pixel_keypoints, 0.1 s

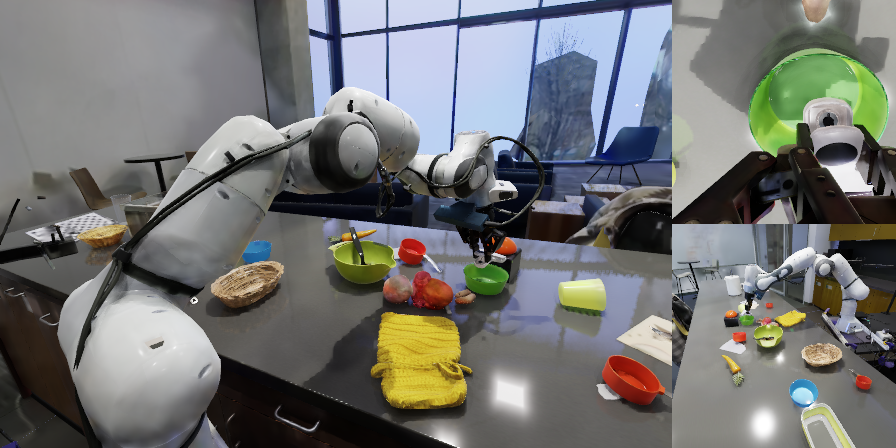R 402 87 894, 26 87 41, -54 -23 81, 32. Camera 504, -6 -94 -33

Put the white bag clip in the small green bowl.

R643495506648554522642550492
